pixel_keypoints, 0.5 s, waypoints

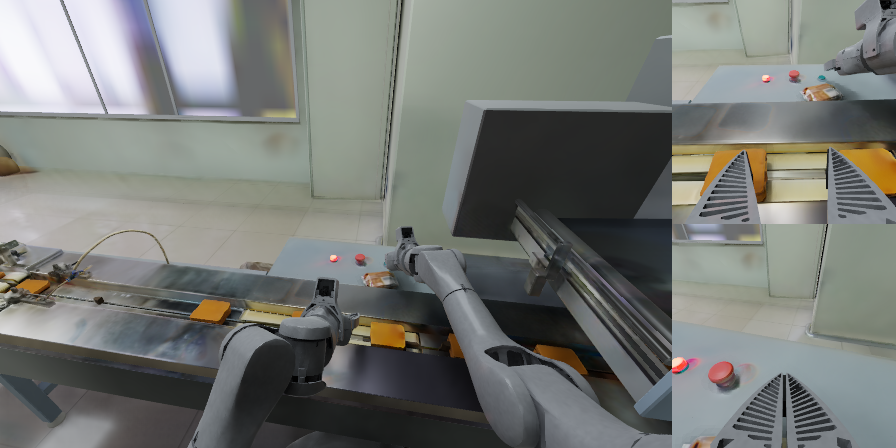R 194 116 968, -7 8 99, 100 -4 7, 0. L -2 230 686, 12 18 97, 99 7 -14, 99. Base. Camera 640, 0 -86 -50

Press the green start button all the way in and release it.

R563554515552551514555551513 L492646502524637503474629502 B500501500
